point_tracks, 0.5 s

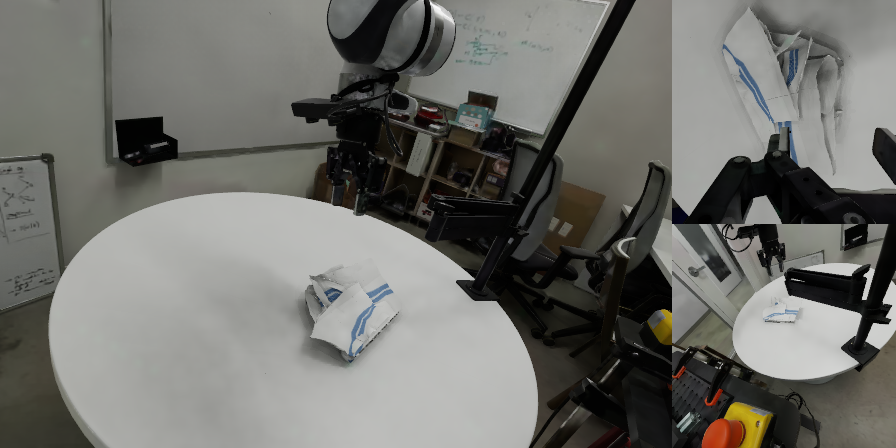R 21 -30 631, -13 96 26, -57 -29 77, 60. Camera 425, 25 -88 -41
0: (358.1, 137.6, 0.600)
1: (362.3, 212.7, 0.601)
2: (335.2, 201.4, 0.662)

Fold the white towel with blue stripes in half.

done
